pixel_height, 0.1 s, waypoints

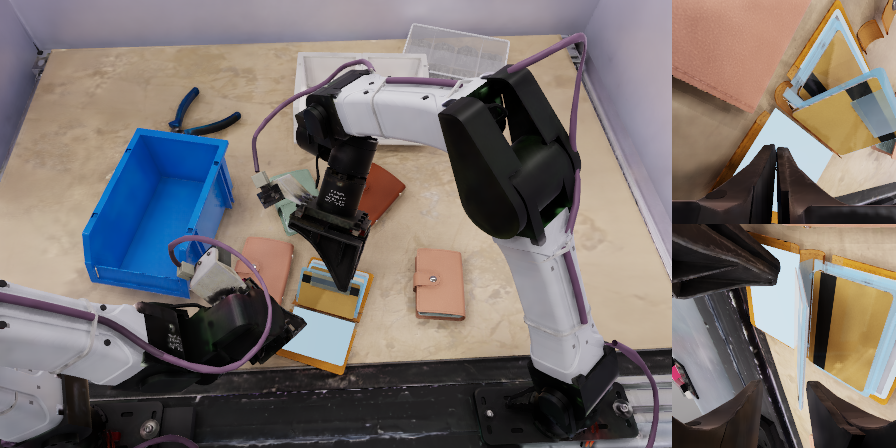R 8 633 306, -28 73 -63, 22 69 70, 30. L -60 682 256, 34 69 64, 67 -65 35, 0. Camera 702, 0 85 53, 100 0 0

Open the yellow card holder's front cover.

R342274072501500501499 L293324018499501502500
